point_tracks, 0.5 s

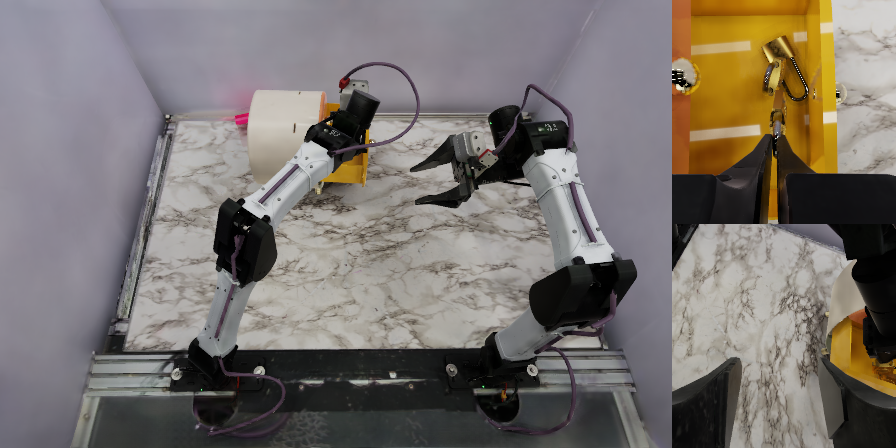R 157 -75 772, -98 16 13, -14 -98 17, 59. L 34 -204 994, 8 -41 91, 100 6 -6, 5. Camera 962, 0 -49 -87
0: (484.1, 173.1, 0.757)
1: (422.7, 204.4, 0.766)
2: (415.6, 164.6, 0.779)
10: (347.5, 152.9, 0.885)
11: (355.2, 140.5, 0.993)
12: (345.0, 140.0, 0.995)

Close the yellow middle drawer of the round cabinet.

0: (484.8, 173.9, 0.753)
1: (422.7, 204.5, 0.761)
2: (416.0, 164.2, 0.774)
10: (346.5, 155.3, 0.898)
11: (357.1, 144.0, 1.007)
12: (339.9, 142.8, 1.008)
